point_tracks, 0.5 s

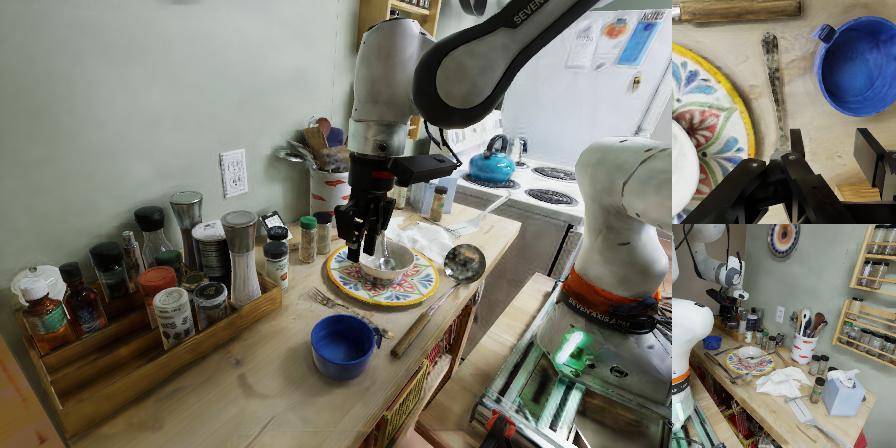R 45 48 560, -9 94 33, -67 19 -72, 40. Camera 460, 5 -89 -45
0: (370.5, 183.7, 0.520)
1: (371.9, 247.4, 0.582)
2: (350.7, 256.2, 0.538)

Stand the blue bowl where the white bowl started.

0: (365.4, 196.1, 0.485)
1: (369.7, 262.6, 0.546)
2: (346.1, 273.3, 0.504)
